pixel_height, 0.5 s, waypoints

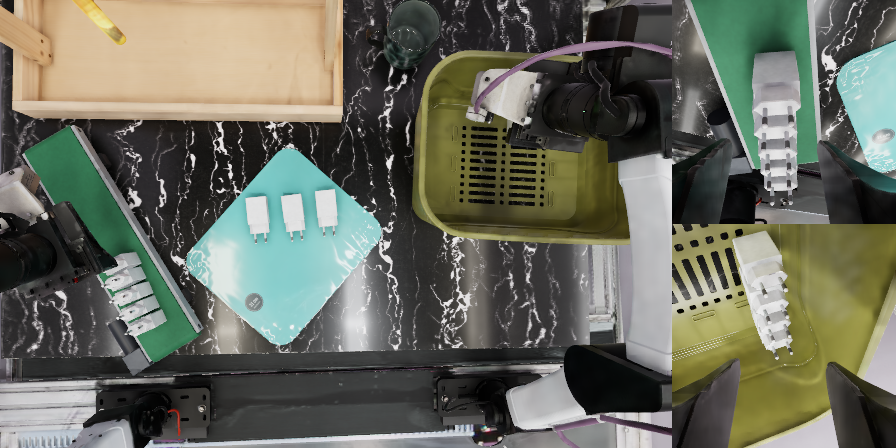R 341 550 175, 7 94 33, 10 -34 93, 56. L -339 585 -55, -1 99 12, 92 -4 40, 56. Camera 741, 4 100 1, 100 -4 0

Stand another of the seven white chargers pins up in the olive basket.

R490111253547524538501
